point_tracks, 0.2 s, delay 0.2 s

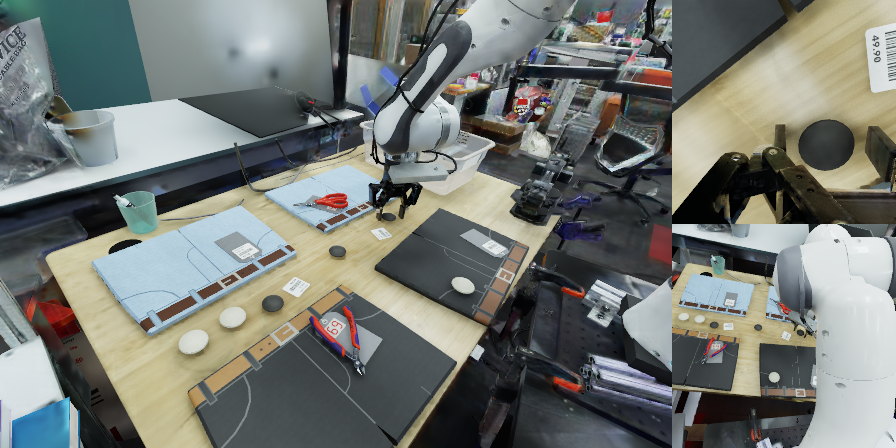R 147 -22 885, -6 84 54, -97 8 -23, 60. Camera 481, 7 -83 -56
0: (397.2, 175.5, 0.820)
1: (403.6, 215.0, 0.894)
2: (376.2, 217.2, 0.875)

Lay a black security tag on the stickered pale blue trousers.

0: (396.8, 174.8, 0.822)
1: (402.3, 213.9, 0.898)
2: (375.2, 215.8, 0.879)
